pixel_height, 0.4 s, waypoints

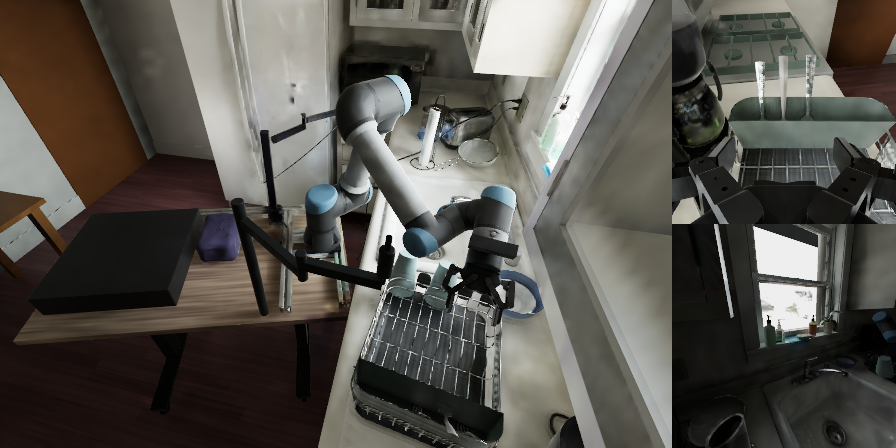R 292 613 403, -33 53 -78, -92 0 39, 85. Camera 877, 0 66 76, 100 0 0

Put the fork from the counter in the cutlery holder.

done
